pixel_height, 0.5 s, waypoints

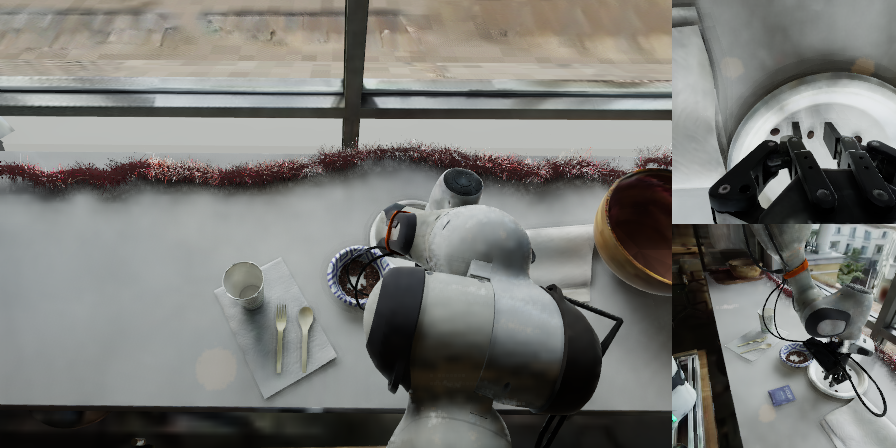R 221 1019 433, -1 100 -1, -100 -1 0, 30. Camera 1039, 0 89 46, 100 0 0

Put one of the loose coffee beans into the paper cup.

R426257015501499500501
